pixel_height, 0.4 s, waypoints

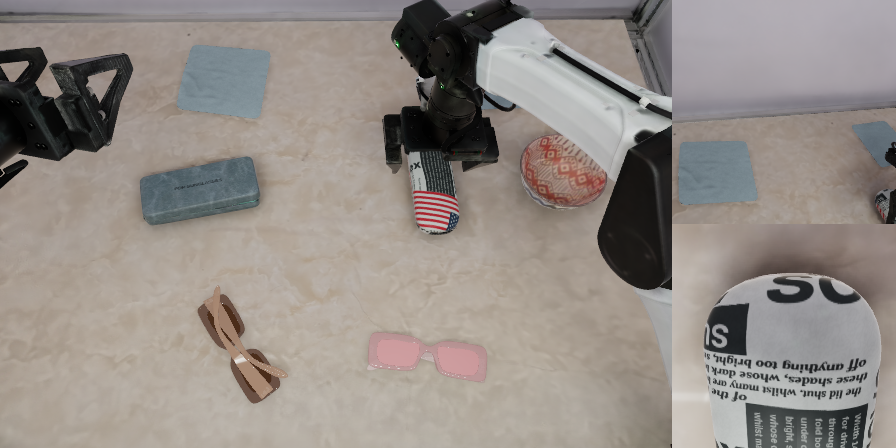R 138 650 422, -3 100 3, 100 3 5, 95. L -223 369 340, 40 27 88, 91 -26 -33, 95. Camera 701, 1 89 45, 100 -1 0

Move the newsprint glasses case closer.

R430178028495499495500 L075065332
